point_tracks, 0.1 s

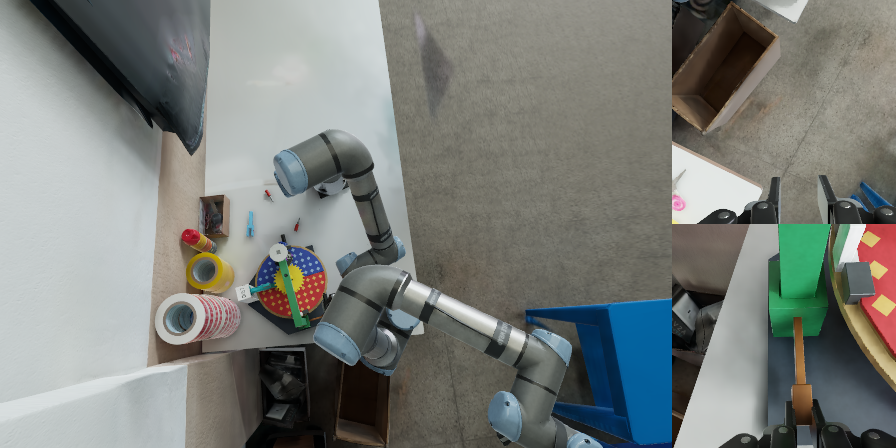R -30 340 1345, -48 37 80, -29 -92 26, 13. L 445 498 941, -1 25 97, 83 -54 15, 29. Camera 1429, 0 -26 -96
0: (343.8, 309.0, 1.249)
1: (329.2, 319.3, 1.341)
2: (326.7, 310.5, 1.349)
10: (530.2, 428.0, 0.824)
11: (513.1, 408.5, 0.944)
12: (498.9, 420.2, 0.937)

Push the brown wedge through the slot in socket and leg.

0: (342.7, 309.5, 1.248)
1: (327.7, 318.1, 1.341)
2: (326.2, 312.8, 1.346)
10: (530.3, 427.9, 0.825)
11: (513.1, 408.5, 0.944)
12: (498.9, 420.2, 0.937)
